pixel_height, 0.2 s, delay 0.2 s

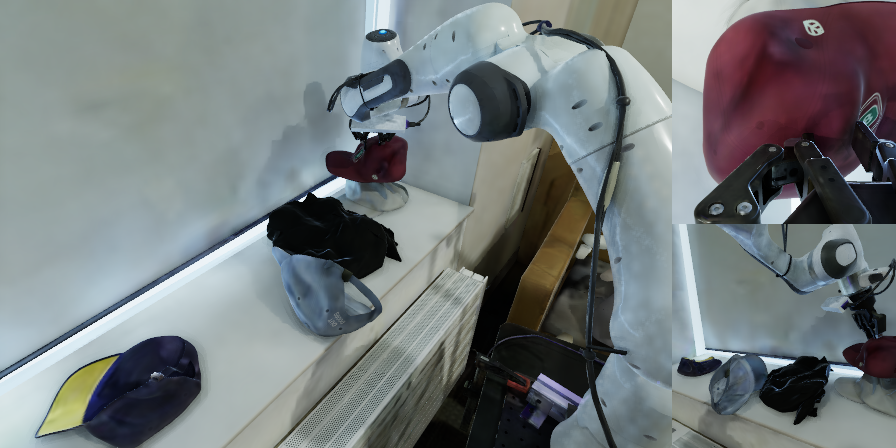R 105 464 1104, 2 92 38, -100 -1 9, 35. Camera 661, 0 55 83, 100 0 0

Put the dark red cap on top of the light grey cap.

R371158152503505498465
